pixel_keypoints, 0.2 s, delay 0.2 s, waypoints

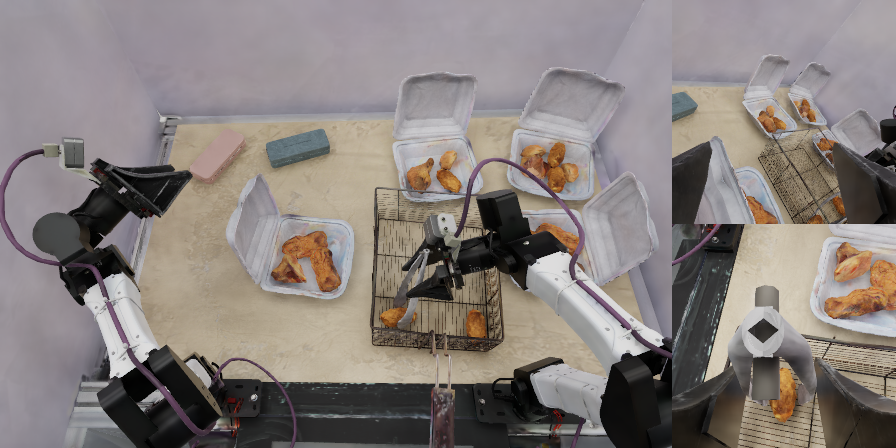R 134 100 847, -94 26 24, -9 -83 55, 49. L -268 -85 769, 60 -76 25, 57 19 -80, 87. Camera 986, -5 -50 -87

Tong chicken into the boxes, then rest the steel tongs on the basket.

R647541452580584462576549447 L285506501347428499328418504
